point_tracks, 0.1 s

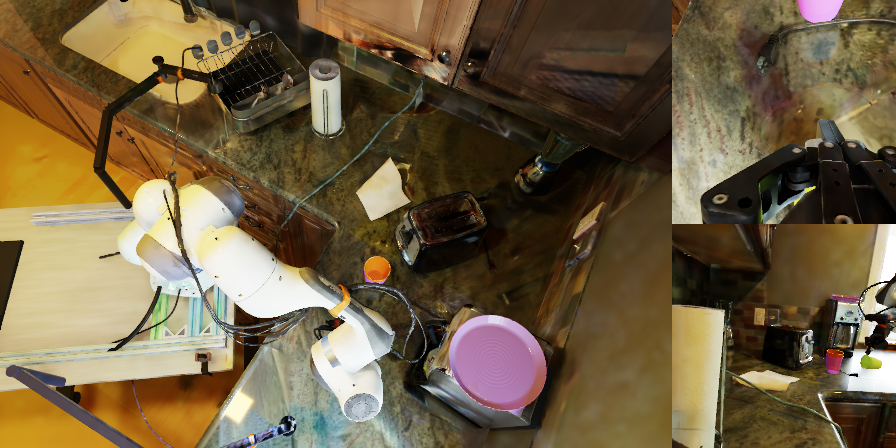R 67 300 1176, 5 -18 98, 96 26 -1, 1. Camera 1281, 2 -45 -89
0: (360.4, 354.8, 1.058)
1: (356.8, 332.9, 1.176)
2: (364.0, 334.9, 1.176)

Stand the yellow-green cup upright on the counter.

0: (359.7, 354.8, 1.056)
1: (355.2, 333.4, 1.174)
2: (363.6, 335.9, 1.174)
